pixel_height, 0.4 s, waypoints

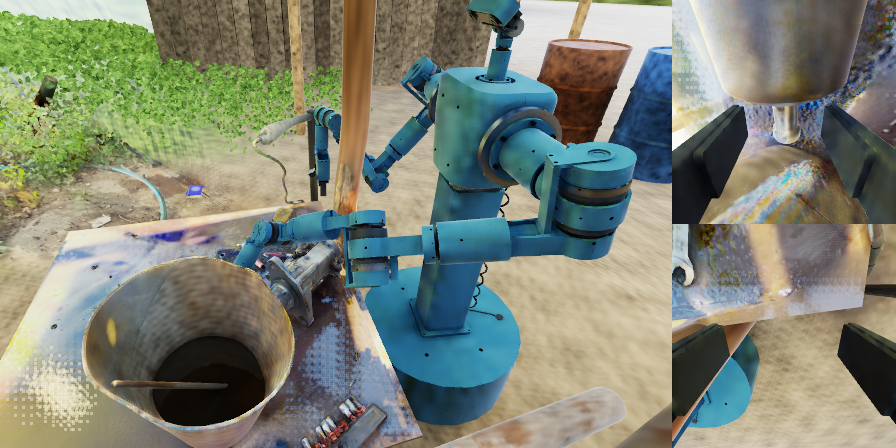R -55 703 1282, -1 100 1, -12 -1 99, 72. L -335 774 678, -51 84 -19, 84 53 10, 50. Camera 835, 0 56 83, 100 0 0

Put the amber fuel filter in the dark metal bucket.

R322188132 L210326033503504507460
